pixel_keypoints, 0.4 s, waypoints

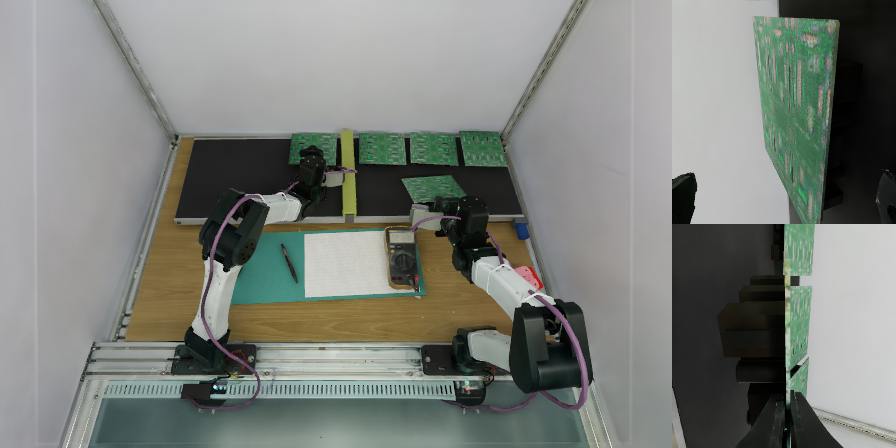R 270 -61 950, -11 -57 81, -2 -81 -58, 2. L -70 -188 1102, 1 -62 78, -2 78 62, 86. Camera 950, 0 -51 -86

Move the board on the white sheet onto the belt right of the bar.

R636483513620441498621434501 L476435511478428512478379506
